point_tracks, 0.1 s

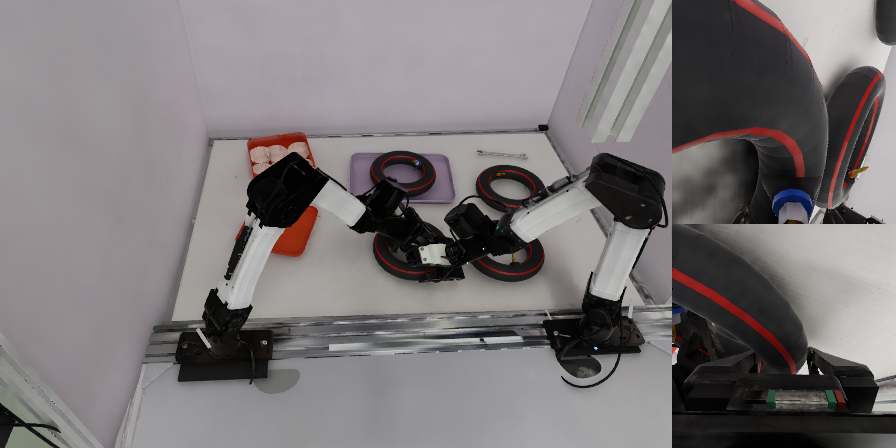R 207 113 1173, -65 41 64, 19 90 -39, 43. L 228 37 1219, 79 30 53, 56 -70 -45, 31. Camera 939, 0 -71 -71
0: (462.2, 252.0, 1.097)
1: (418.4, 258.3, 1.186)
2: (425.1, 283.0, 1.161)
10: (391.8, 224.4, 1.156)
11: (433.4, 231.8, 1.208)
12: (420.2, 245.8, 1.231)

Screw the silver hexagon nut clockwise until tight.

0: (462.6, 252.4, 1.097)
1: (419.5, 261.6, 1.184)
2: (425.6, 282.6, 1.162)
10: (393.6, 225.8, 1.156)
11: (434.4, 234.5, 1.209)
12: (423.2, 245.4, 1.229)
